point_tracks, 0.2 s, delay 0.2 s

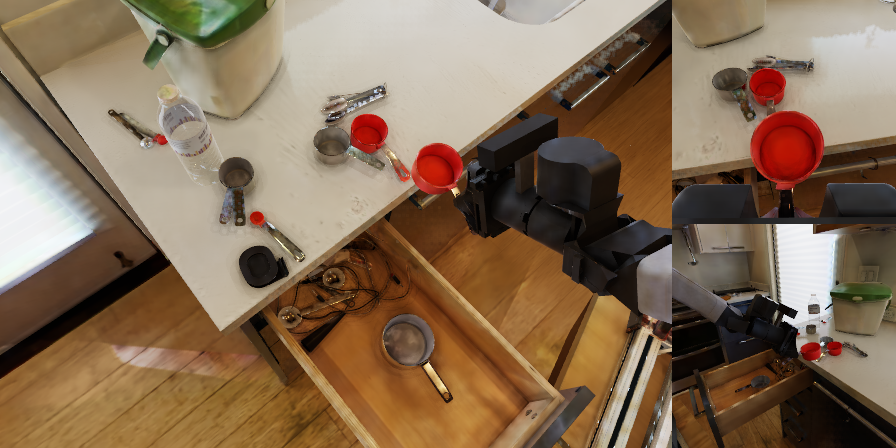R 186 -31 629, -44 -40 80, 86 -45 24, 12. Camera 615, 1 -45 -89
0: (528.9, 237.9, 0.532)
1: (454.8, 207.5, 0.625)
2: (472.0, 197.8, 0.633)

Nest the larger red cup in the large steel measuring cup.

0: (531.7, 284.4, 0.506)
1: (457.9, 244.1, 0.601)
2: (469.2, 237.7, 0.606)
